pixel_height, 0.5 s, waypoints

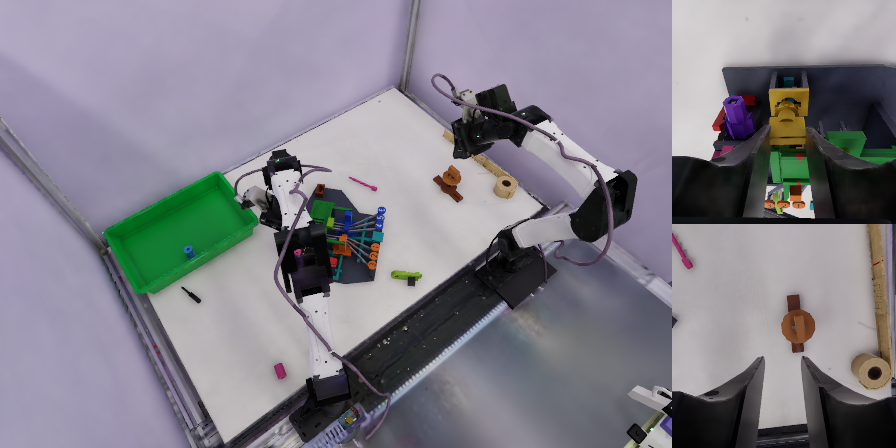R 337 846 805, -31 76 58, 88 -1 48, 32. L -122 954 614, -21 98 2, 21 2 98, 32. Camera 1055, 0 83 55, 100 0 0

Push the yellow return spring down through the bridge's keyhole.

R461150209499500500499 L292229111503499501468
